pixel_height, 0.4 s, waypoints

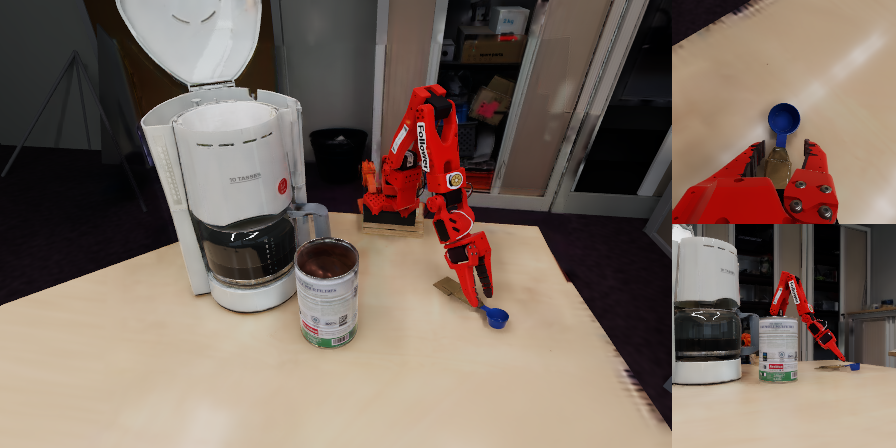R 215 418 408, 33 75 -58, -77 -13 -62, 32. Camera 453, -1 57 82, 100 2 0

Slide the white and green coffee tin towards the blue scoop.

R457246140525542497499
